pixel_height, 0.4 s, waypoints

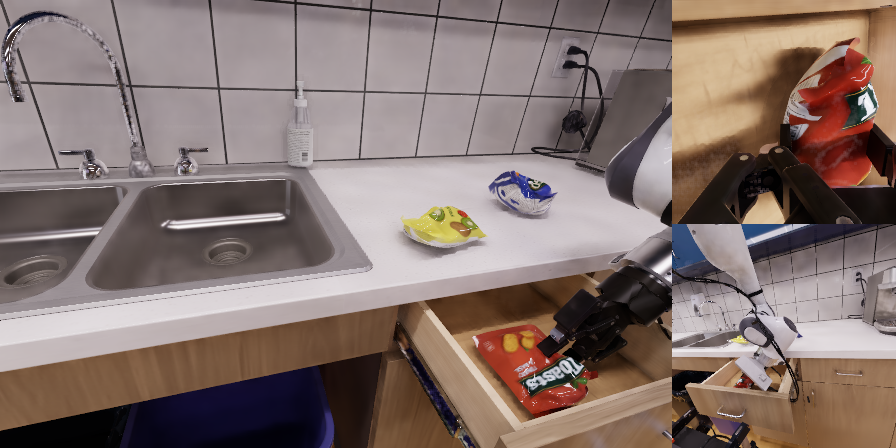R 347 382 348, -67 72 -17, -71 -69 -13, 56. Camera 469, 2 45 89, 100 -5 0

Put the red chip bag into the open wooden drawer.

R557361080503498497501
